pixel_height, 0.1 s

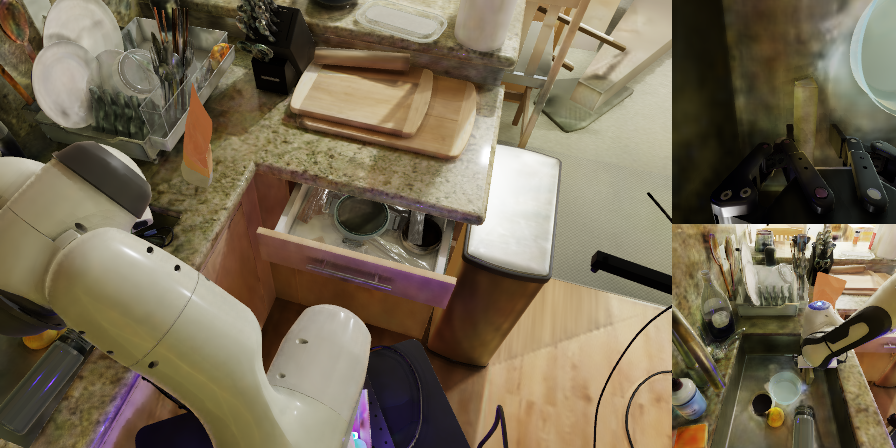R -466 969 593, 0 100 1, -96 0 29, 45. Camera 1003, 1 80 61, 100 -1 0

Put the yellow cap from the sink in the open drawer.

R137272034498500499500
